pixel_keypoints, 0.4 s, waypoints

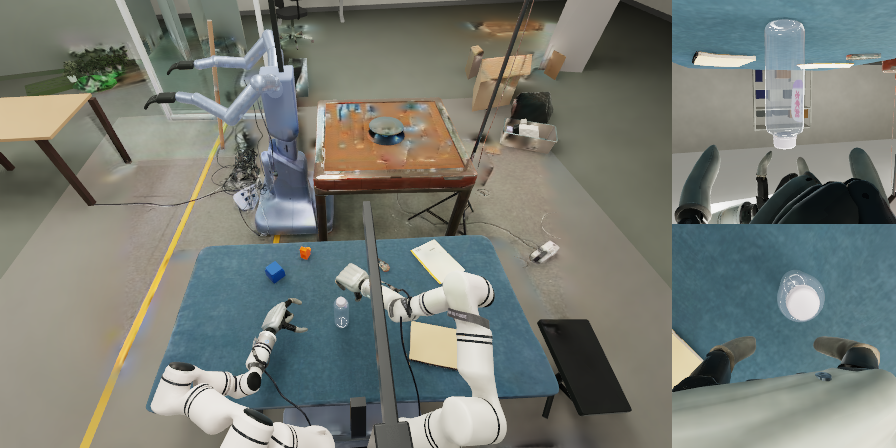R 52 247 1156, 3 68 74, -71 -50 49, 52, tips 4 92 129, -4 138 140, -16 84 83, -30 82 72, -46 85 63. L -125 338 1183, 94 -5 34, -27 -71 65, 93, tips 25 69 142, 32 150 143, 36 81 84, 45 81 68, 59 83 57. Camera 1236, -3 -67 -74

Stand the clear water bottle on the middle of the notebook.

R508576506516615503499594507i500500500 L433646500463616503469662497t500500500i500499500
